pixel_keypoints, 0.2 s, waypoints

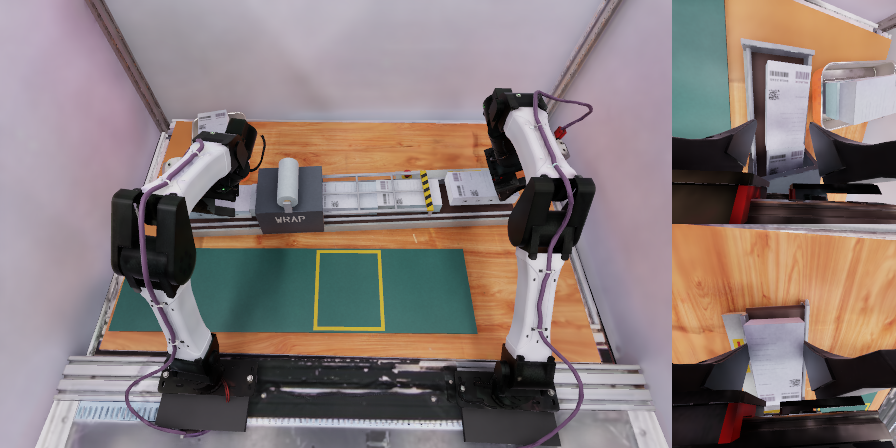R 408 -101 935, 50 45 74, 2 85 -53, 79. L -282 -69 917, -60 22 77, -5 -97 24, 86. Camera 855, -2 -51 -86

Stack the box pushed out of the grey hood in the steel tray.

R654397500660420497668461504 L403443514381436510379500499
